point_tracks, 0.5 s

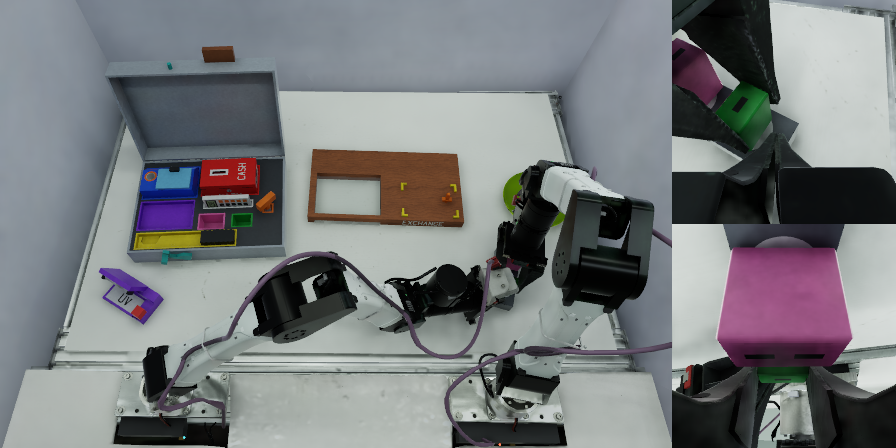R 346 116 984, -8 69 72, 95 26 -15, 36. L 331 148 986, 95 -7 29, 21 85 -48, 0. Camera 976, 0 -49 -87
0: (530.1, 242.2, 0.897)
1: (494.5, 277.8, 0.988)
2: (522.4, 285.6, 0.980)
10: (447.9, 304.6, 0.951)
11: (502.6, 302.4, 0.981)
12: (499.0, 293.2, 0.991)

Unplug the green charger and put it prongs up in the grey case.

0: (534.8, 235.8, 0.876)
1: (501.1, 273.6, 0.966)
2: (523.4, 279.8, 0.959)
10: (447.3, 305.6, 0.955)
11: (501.0, 303.4, 0.988)
12: (497.3, 294.3, 0.998)
